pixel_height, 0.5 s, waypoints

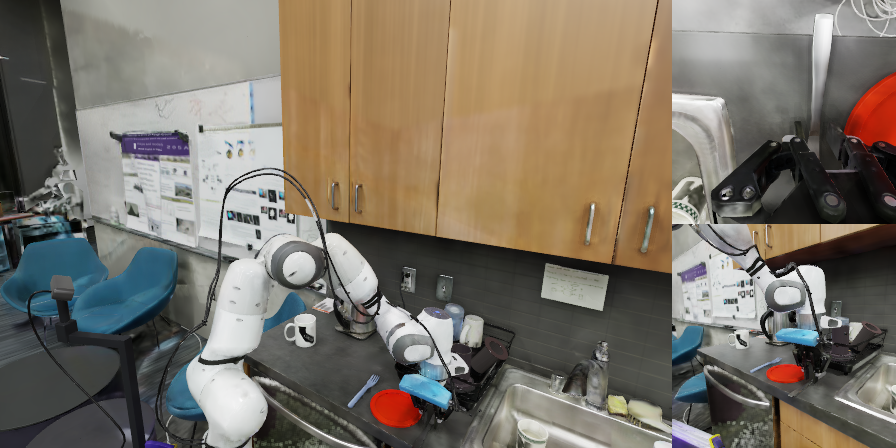R 271 773 872, 1 100 0, -80 1 60, 31. Camera 794, 0 22 98, 100 0 0

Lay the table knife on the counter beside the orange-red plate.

R416374161509500494557
